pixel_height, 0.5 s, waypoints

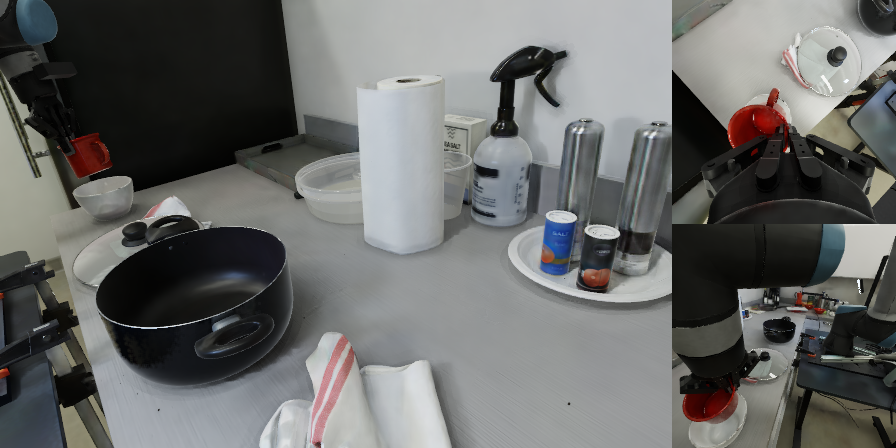R -613 201 932, 26 96 -10, -7 -9 -99, 4. Camera 387, -4 43 90, 100 10 0

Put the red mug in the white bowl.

R074160152500500500496
